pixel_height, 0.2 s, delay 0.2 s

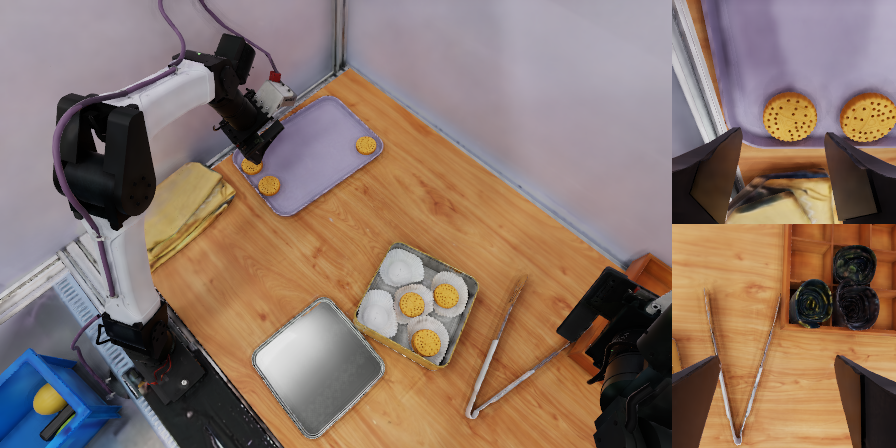R 361 490 82, 63 57 53, 73 -19 -66, 86. L -184 706 519, 25 95 20, 62 0 -79, 64. Camera 764, 0 90 43, 100 0 0

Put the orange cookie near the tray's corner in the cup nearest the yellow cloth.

R629335274500500500500 L253161022498493502501
